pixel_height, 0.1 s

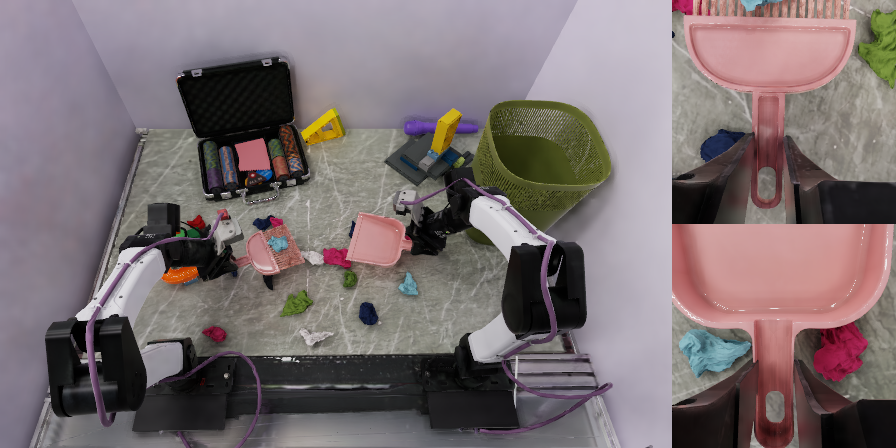R 211 858 467, -59 79 12, 27 6 96, 27. L -215 847 413, 70 63 34, 44 -1 -90, 21. Camera 947, 2 85 52, 100 -3 0

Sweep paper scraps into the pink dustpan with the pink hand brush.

R401233087505493496473 L233262100500500500479
